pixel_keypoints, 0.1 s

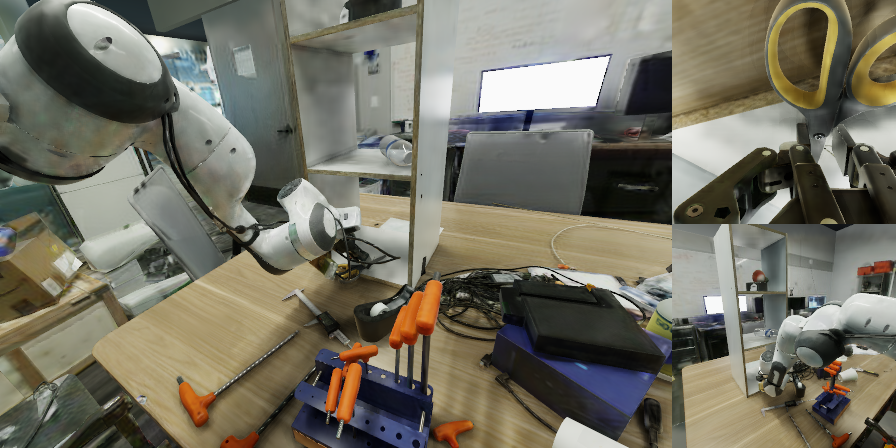R 85 115 800, 54 57 61, -55 -31 77, 20. Camera 479, -8 -90 -42

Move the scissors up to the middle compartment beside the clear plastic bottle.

R507525496531559506526555487
